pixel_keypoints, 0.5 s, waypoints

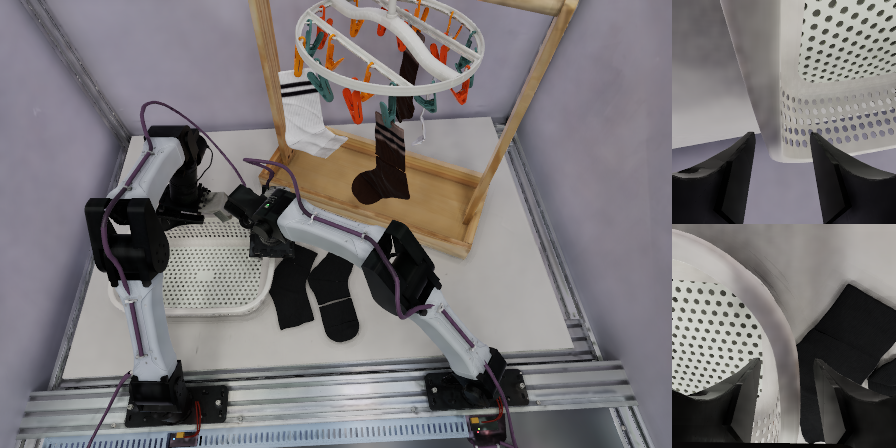R -149 70 935, -14 18 97, 99 3 14, 45. L -396 -10 955, -24 65 72, 2 75 -66, 46. Camera 888, -2 -52 -85

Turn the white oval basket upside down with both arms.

R436531502421540501452542502 L334449524335515523341489518
